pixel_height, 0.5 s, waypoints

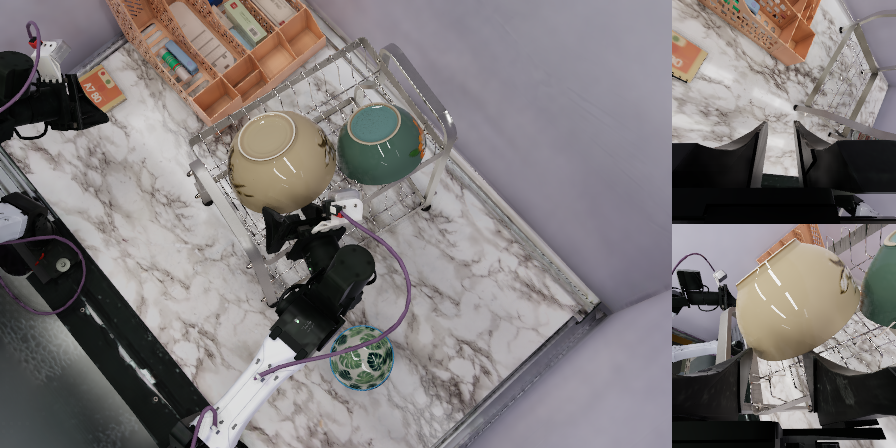R -80 1180 329, -38 16 91, 86 43 29, 62. L -457 1351 563, 60 65 46, 80 -54 -28, 35. Camera 1592, 0 97 25, 100 0 0

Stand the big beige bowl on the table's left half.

R287195452508515544501 L096114241500500500501
